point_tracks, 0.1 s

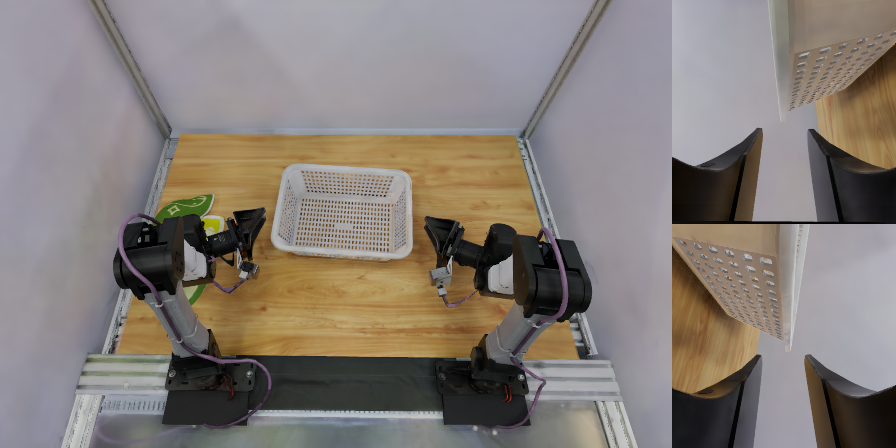R 233 6 1006, -86 -33 38, -17 -53 -83, 35. L -191 -16 1025, 90 -32 29, -9 51 85, 35. Camera 975, -1 -51 -86
0: (475.5, 242.6, 0.959)
1: (427.9, 231.8, 1.029)
2: (428.4, 220.4, 0.983)
10: (215.8, 232.8, 0.991)
11: (262.6, 223.1, 1.049)
12: (261.1, 211.9, 1.002)

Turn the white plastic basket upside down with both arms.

0: (473.3, 241.5, 0.960)
1: (426.0, 230.5, 1.029)
2: (426.4, 219.2, 0.983)
10: (217.8, 232.1, 0.992)
11: (264.3, 222.4, 1.051)
12: (262.9, 211.1, 1.004)
